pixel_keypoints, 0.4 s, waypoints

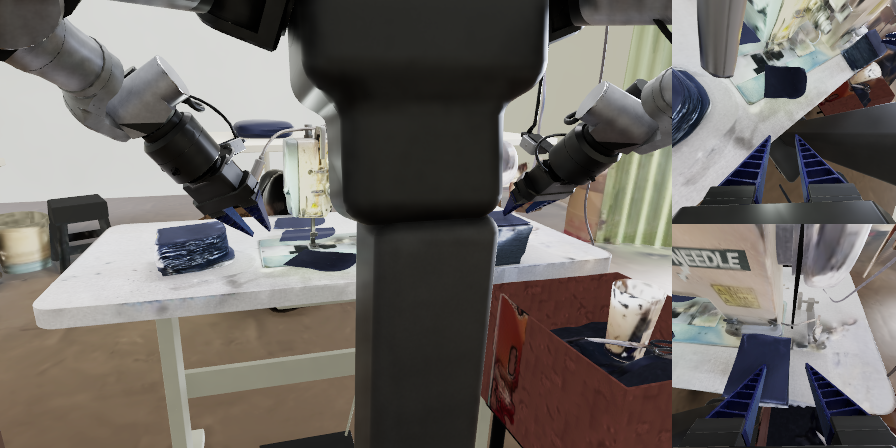R 386 -29 902, -26 41 87, 94 -10 32, 58. L -138 8 756, 50 60 62, 86 -24 -45, 38. Camera 331, 0 -96 -28

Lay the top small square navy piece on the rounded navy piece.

R719442501668485505692481498 L378440500437501498410513502
